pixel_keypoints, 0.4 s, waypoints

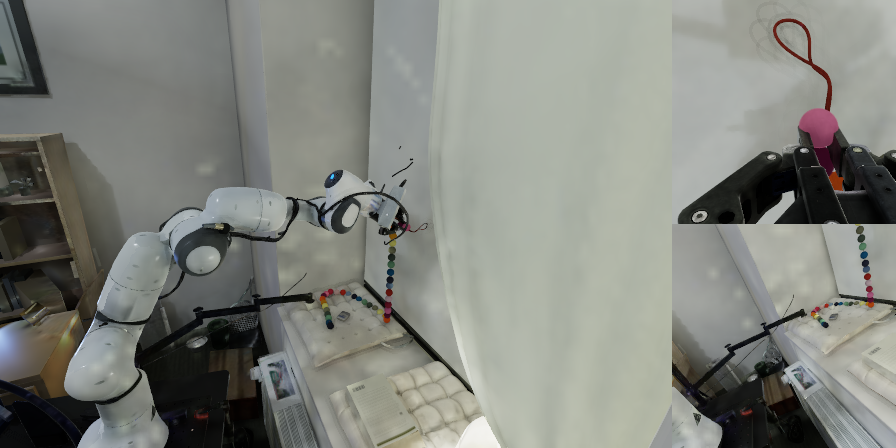R 236 7 1096, 71 40 57, -42 90 -11, 17. Camera 896, 0 -94 -34

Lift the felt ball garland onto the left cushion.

R545483495569502494565509496
